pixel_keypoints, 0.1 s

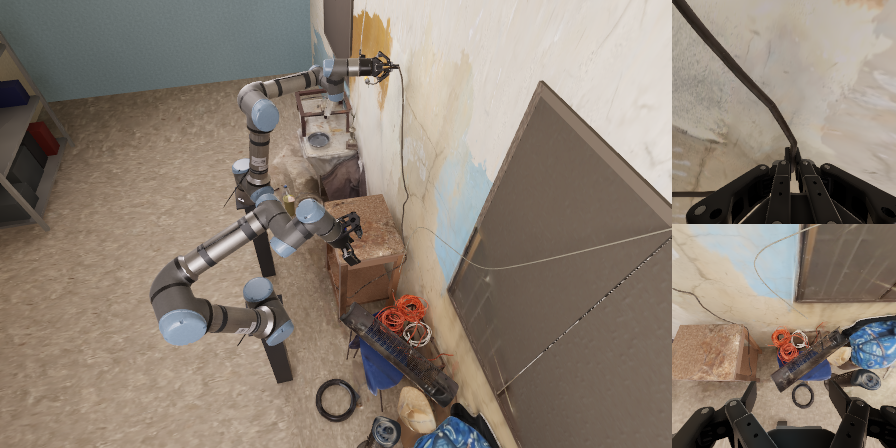R 67 100 1373, 48 45 75, 23 76 -60, 87. L 269 -701 1742, 100 -3 2, -2 -87 -50, 8. Camera 2312, 0 -63 -77

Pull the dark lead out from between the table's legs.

R503521500 L532239446560232445560238440
